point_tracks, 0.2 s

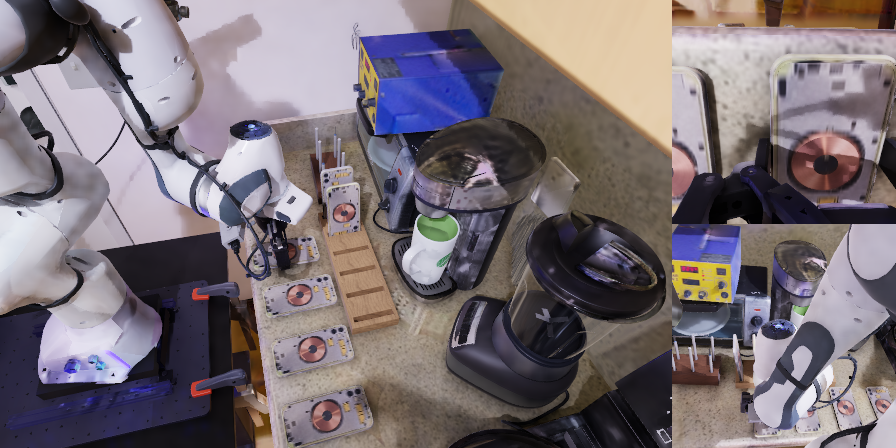R -124 67 930, 4 66 75, -26 -72 64, 76. Camera 749, 0 -66 -75
0: (273.5, 218.1, 0.840)
1: (285.5, 269.9, 0.899)
2: (278.3, 237.6, 0.961)

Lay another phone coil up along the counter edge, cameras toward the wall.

0: (276.4, 216.0, 0.843)
1: (286.8, 260.4, 0.917)
2: (282.7, 241.6, 0.952)
